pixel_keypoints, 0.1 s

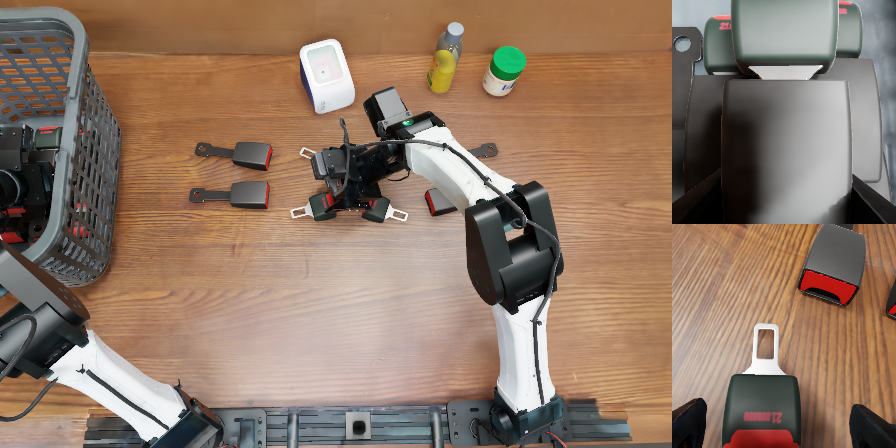R -16 -60 901, -73 35 60, -25 -94 24, 68. L -521 -81 865, -1 -23 97, 100 -4 0, 49. Camera 888, 1 -35 -94

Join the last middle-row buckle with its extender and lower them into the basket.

R541412500 L167453518224440517196441516
